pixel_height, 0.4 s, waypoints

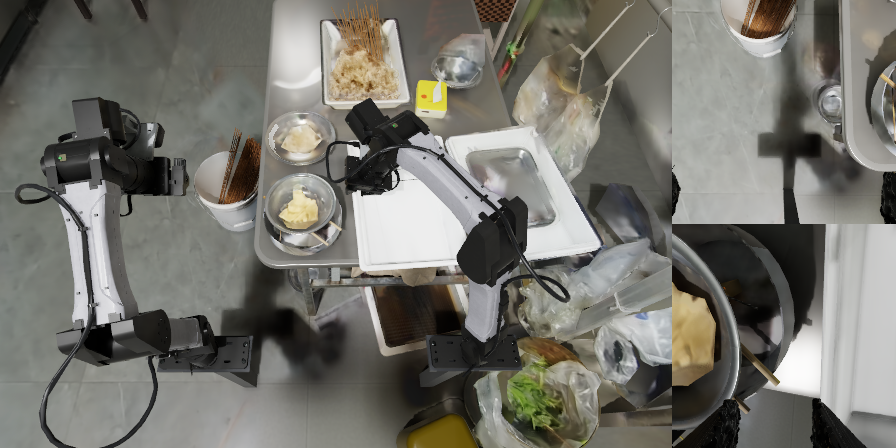R 46 769 493, -29 95 11, 96 29 3, 35. L -339 645 435, 2 88 47, 100 -2 0, 94. Camera 952, 0 88 47, 100 0 0

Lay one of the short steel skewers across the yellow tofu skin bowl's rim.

R368176179514439487501 L162181307
